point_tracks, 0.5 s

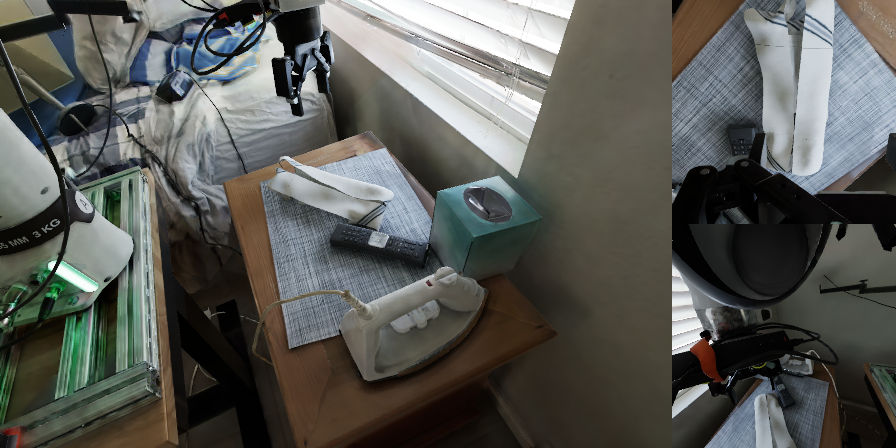R -45 -223 646, 11 70 71, 48 -66 58, 87. Camera 545, -13 -67 -73
0: (299.7, 34.0, 0.562)
1: (296.0, 118.0, 0.615)
2: (326.0, 91.4, 0.677)

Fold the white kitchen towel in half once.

done
